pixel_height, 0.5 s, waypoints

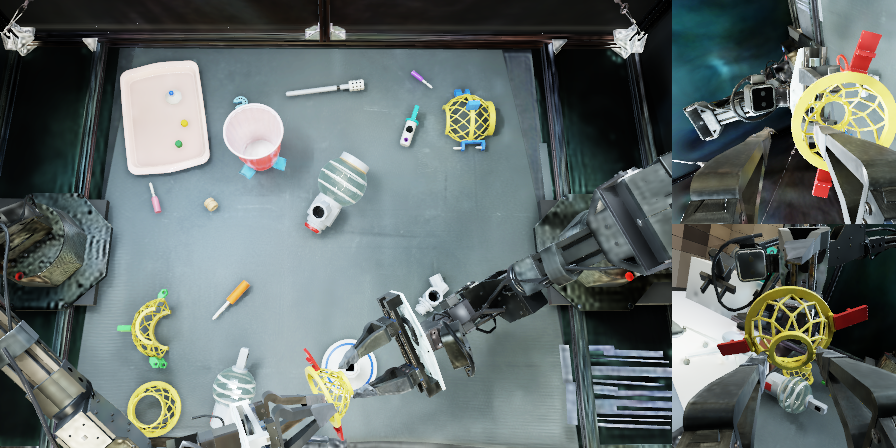R 29 755 -3, -84 -18 -50, -42 -34 84, 36. L -11 703 -36, 94 26 23, -30 93 20, 28. Camera 934, 1 96 27, 100 -1 0

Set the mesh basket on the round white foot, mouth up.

R353378179500500500464 L331404226501499500499
